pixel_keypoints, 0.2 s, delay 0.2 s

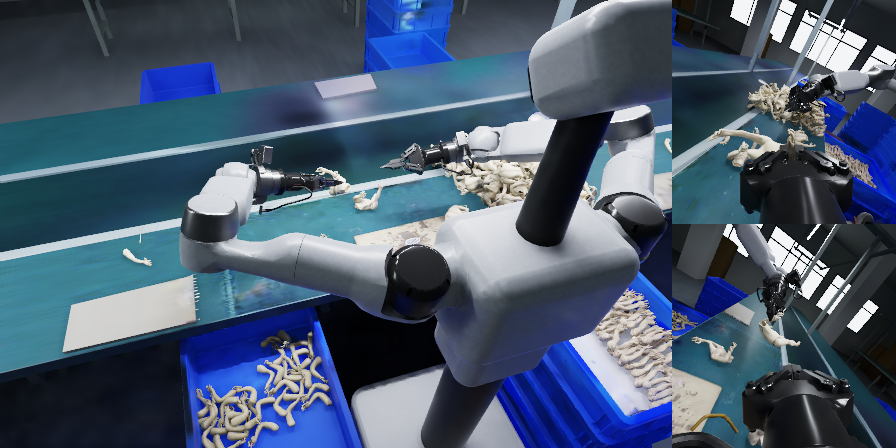R 139 -168 1263, -97 21 9, -20 -96 18, 0. L 10 -117 1197, 88 -4 48, 48 23 -85, 8. Camera 981, 0 -71 -71

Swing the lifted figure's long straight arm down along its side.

R577398513538418510537409509 L470431502512433497509431492
